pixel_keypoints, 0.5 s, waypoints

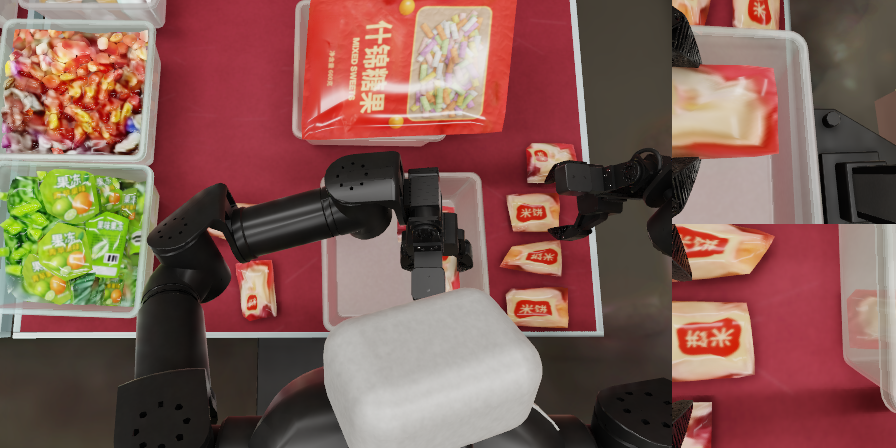R 417 -34 1072, -31 16 94, 0 -99 17, 90. L 184 81 969, 23 46 85, -97 3 24, 63. Camera 1124, 0 -17 -99

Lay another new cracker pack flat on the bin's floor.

R753456500710517500706433501 L598533532582575528624575530
